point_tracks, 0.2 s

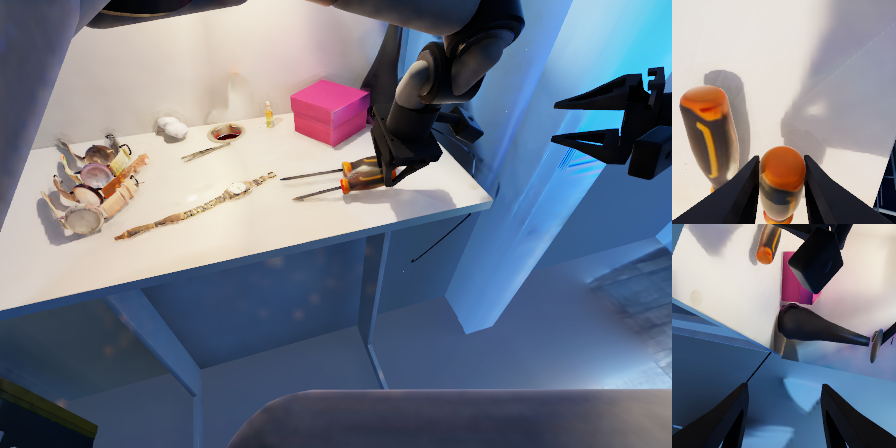R 307 -138 449, -79 -14 60, -27 -79 -54, 44. L 81 -77 512, -15 55 82, 24 83 -51, 27. Base. Camera 348, 0 -70 -72
0: (689.7, 117.3, 0.377)
1: (560.8, 144.2, 0.466)
2: (565.4, 98.4, 0.431)
10: (415.2, 109.2, 0.413)
11: (393.3, 185.7, 0.500)
12: (383.6, 162.7, 0.524)
base: (0.000, 0.000, 0.000)

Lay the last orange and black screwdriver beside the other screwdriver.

0: (689.7, 117.4, 0.377)
1: (560.7, 144.8, 0.467)
2: (565.5, 97.6, 0.431)
10: (412.2, 114.6, 0.420)
11: (388.9, 187.0, 0.509)
12: (381.3, 169.3, 0.527)
base: (0.000, 0.000, 0.001)
